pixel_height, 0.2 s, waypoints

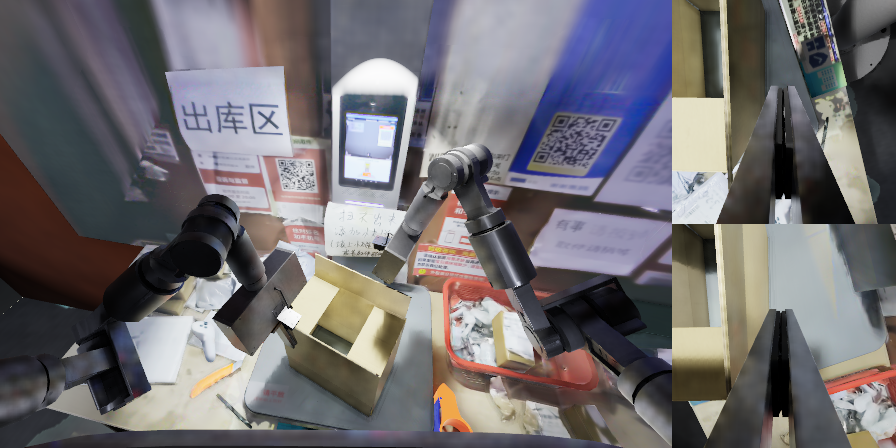R 113 597 469, -21 97 11, 50 1 86, 0. L -89 597 305, 23 97 -9, -49 4 -87, 0. Base. Camera 924, 0 68 73, 100 0 0

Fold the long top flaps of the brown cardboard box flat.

R376288327501500501500 L306324317500500500500 B500500500
